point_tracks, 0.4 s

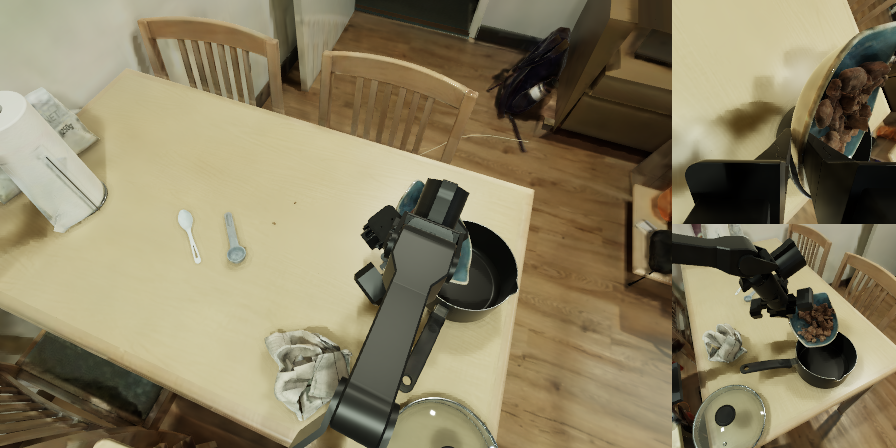R 125 57 647, 10 7 99, 79 -61 -3, 5. Camera 765, 1 -51 -86
0: (414.3, 257.3, 0.528)
1: (400.8, 260.2, 0.648)
2: (412.1, 251.5, 0.647)

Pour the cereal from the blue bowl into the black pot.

0: (419.7, 234.9, 0.549)
1: (404.7, 239.8, 0.669)
2: (415.3, 236.9, 0.667)
